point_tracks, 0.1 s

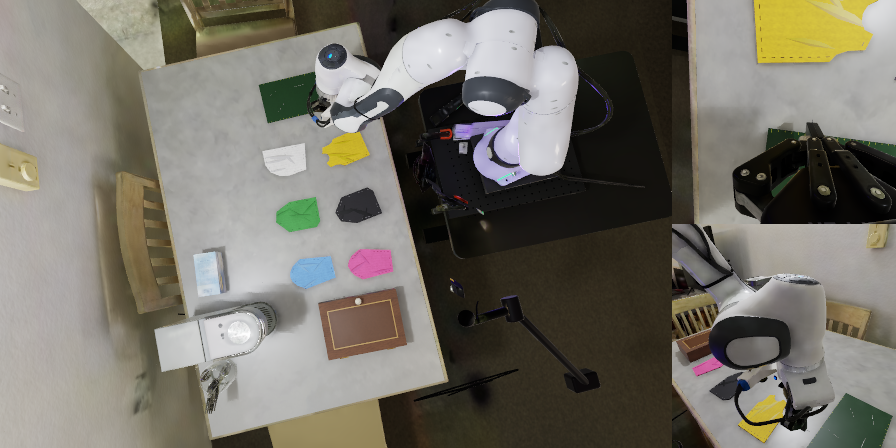R -15 -362 1403, -2 12 99, -94 35 -6, 1. Camera 1414, 0 -10 -99
0: (331.5, 94.3, 1.284)
1: (334.2, 108.6, 1.404)
2: (328.0, 110.8, 1.403)

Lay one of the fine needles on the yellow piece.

0: (343.5, 119.7, 1.267)
1: (345.9, 131.8, 1.386)
2: (339.9, 133.9, 1.385)
